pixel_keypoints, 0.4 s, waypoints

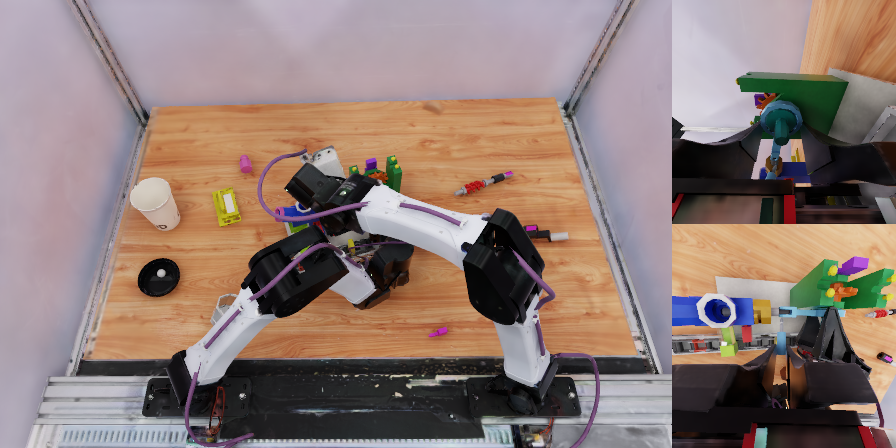R 17 -11 970, 2 -15 99, 93 -37 -7, 13. L 87 -53 1034, 4 -85 52, 9 52 85, 58. Camera 955, -4 -51 -86

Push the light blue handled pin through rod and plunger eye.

R507497498502486498511480499 L540536500540470484539456517
